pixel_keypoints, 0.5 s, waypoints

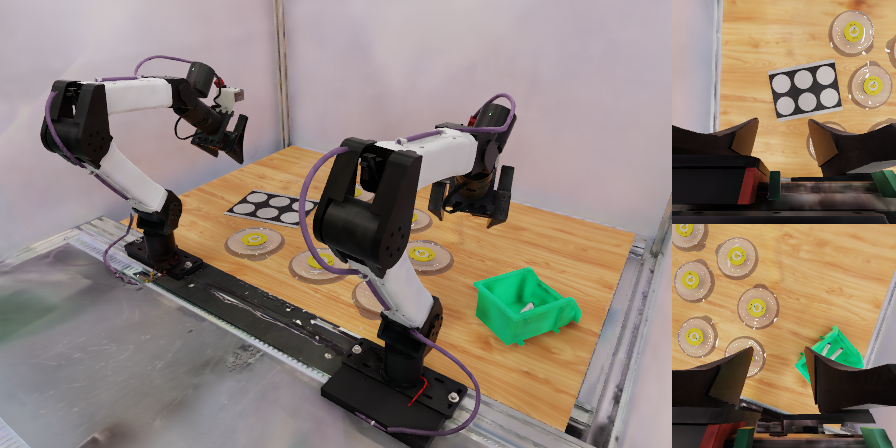R 243 -16 930, 20 22 95, 96 16 -24, 83. L -272 -177 1247, 38 29 88, 85 25 -46, 83. Camera 621, 0 -87 -49

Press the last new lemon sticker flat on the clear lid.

R640465492605486493665497494 L363364500409401499377390501
